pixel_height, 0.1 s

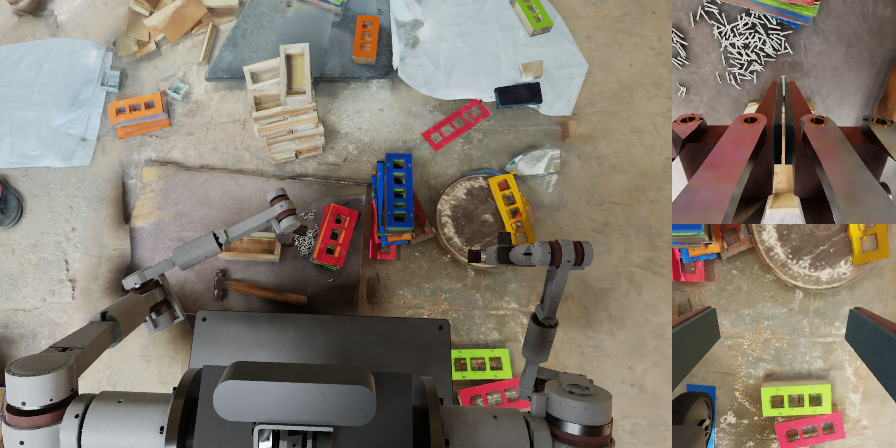R 368 1161 343, 1 97 26, 100 0 -4, 78. L -138 1337 444, 0 100 -1, -12 -1 -99, 1. Camera 1443, -1 94 35, 100 1 0

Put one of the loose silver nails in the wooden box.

R490258282500500500500 L290242104500499500499
